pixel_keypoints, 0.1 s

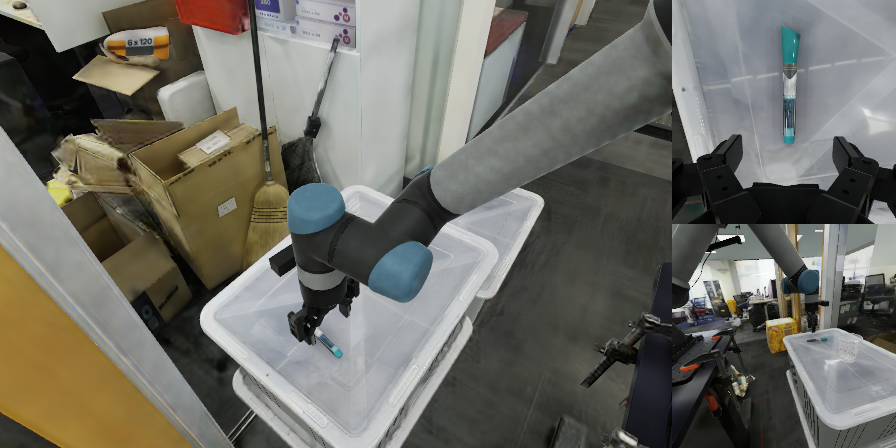R -15 182 704, 4 71 70, 74 -49 46, 74. Camera 713, -5 -71 -70

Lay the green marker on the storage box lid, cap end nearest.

R473583572466654576490626552
